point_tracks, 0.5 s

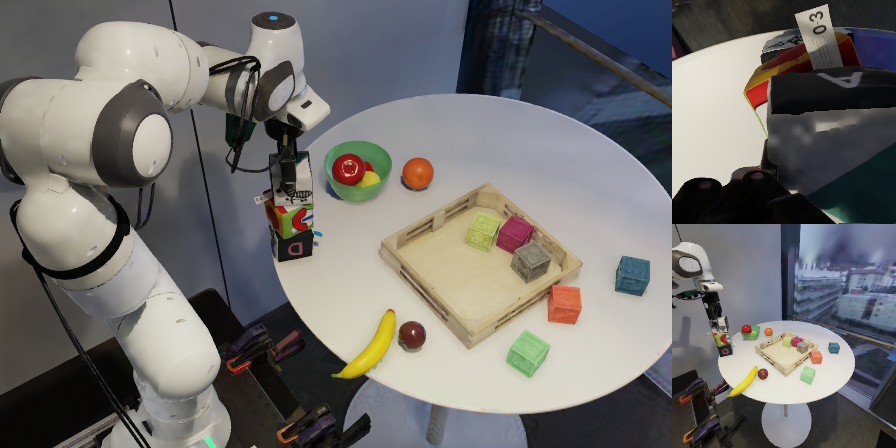R -90 -98 1406, 1 66 75, -7 -75 66, 70. Camera 1194, 0 -66 -75
0: (285.9, 126.4, 1.317)
1: (290.4, 190.1, 1.376)
2: (289.3, 157.6, 1.436)

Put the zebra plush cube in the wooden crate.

0: (284.4, 109.2, 1.286)
1: (288.6, 167.8, 1.359)
2: (288.0, 149.7, 1.393)
